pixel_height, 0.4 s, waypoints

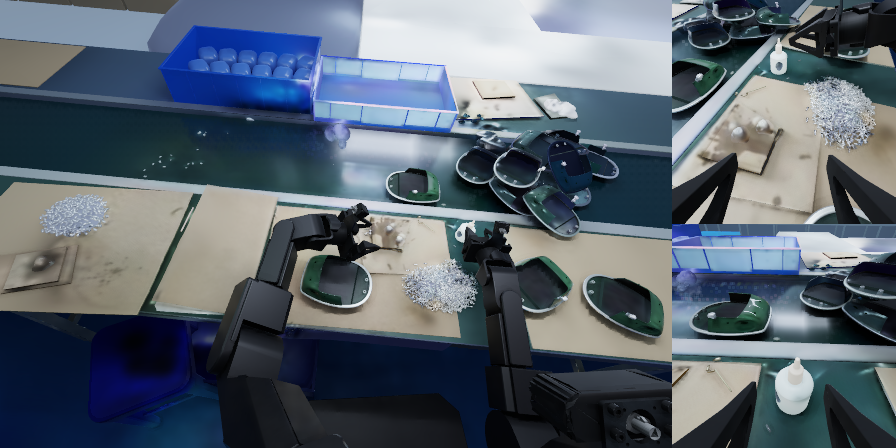R 423 675 460, 8 27 96, 100 -1 -8, 49. L 121 646 417, 89 42 21, 23 1 -97, 69. Camera 775, 4 82 57, 100 -5 0

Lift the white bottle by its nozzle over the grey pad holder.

R476234089498501503501 L371236130500500500501
